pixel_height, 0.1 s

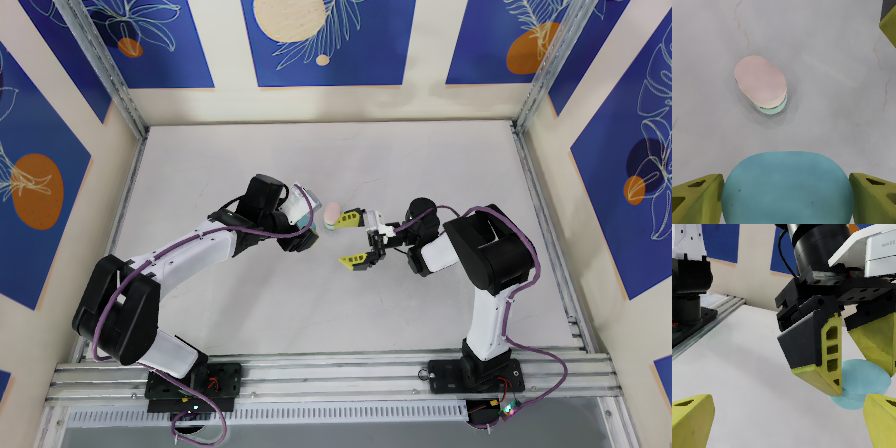R 2 814 443, -99 -1 -15, -14 -19 97, 75. L -82 834 500, 53 73 44, 60 5 -80, 60. Camera 961, -1 86 52, 100 1 0

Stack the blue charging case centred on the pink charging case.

R353239159486512498501 L315208142504483493494
